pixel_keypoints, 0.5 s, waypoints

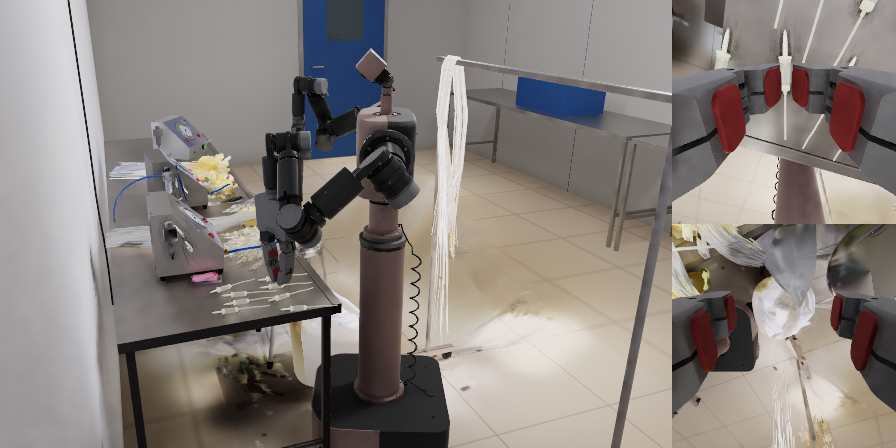R -160 -156 2520, -4 93 36, 7 -35 93, 106. L -165 171 1816, 4 94 34, -62 -24 75, 19. Base. Camera 841, 0 -94 -34

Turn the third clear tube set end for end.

R462402500459450502463438498 L443554506439603509448613503 B500500500
